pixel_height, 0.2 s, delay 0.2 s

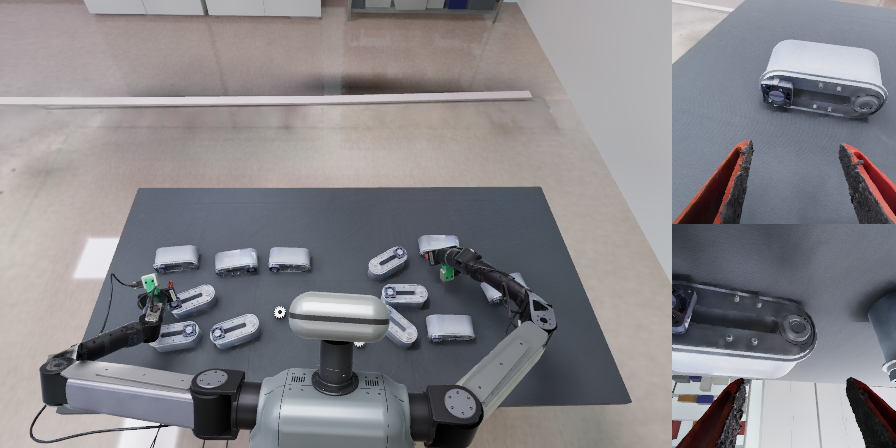R 387 1202 705, -16 80 58, -96 0 -27, 57. L -565 1211 564, -24 51 82, 96 -1 28, 57. Camera 1303, 2 82 57, 100 -2 0

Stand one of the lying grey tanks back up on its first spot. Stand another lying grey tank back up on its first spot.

R442253095500508500501 L160282090500505500501
